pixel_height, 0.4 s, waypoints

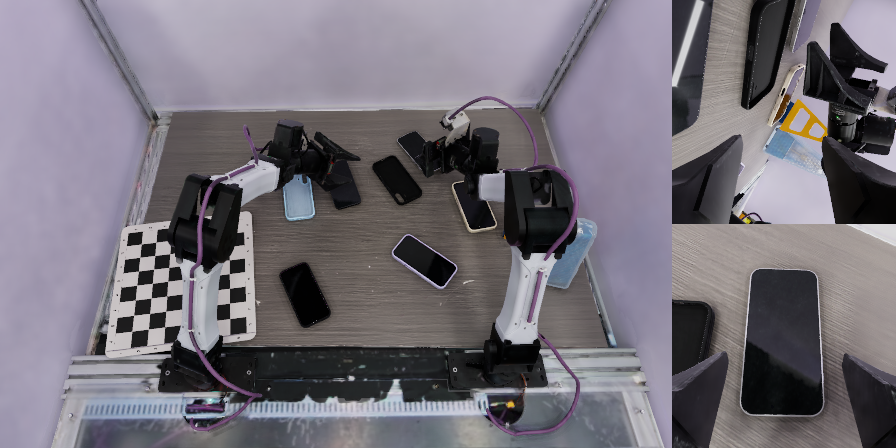R 238 900 716, -48 34 81, 86 -1 52, 88. L 16 854 632, 75 52 42, 33 -83 44, 60. Camera 953, -2 87 48, 100 2 0

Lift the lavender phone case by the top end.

R437169073484492488501 L349168099500500500501
